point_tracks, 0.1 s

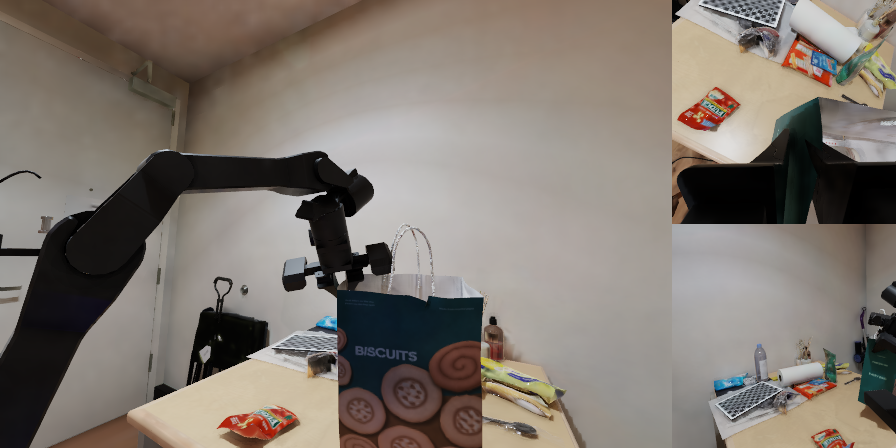R 15 135 501, 17 85 49, 98 -18 -3, 6. Camera 387, 3 -99 10
0: (332.5, 243.8, 0.442)
1: (337.2, 297.6, 0.501)
2: (351.0, 295.1, 0.501)

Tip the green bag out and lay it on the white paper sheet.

0: (328.9, 241.8, 0.434)
1: (341.8, 291.1, 0.502)
2: (352.1, 290.5, 0.497)
